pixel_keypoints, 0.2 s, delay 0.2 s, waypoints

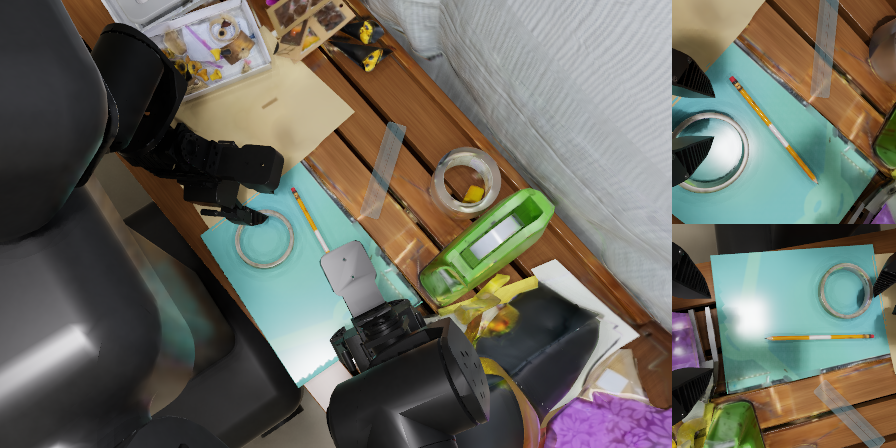R 42 129 935, -11 -2 99, 88 -46 9, 57. L -111 -32 1061, 41 27 87, -21 96 -19, 33. Camera 1119, 0 -19 -98

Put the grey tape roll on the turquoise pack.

R549676500504673500560629500 L362400461405483463418404468
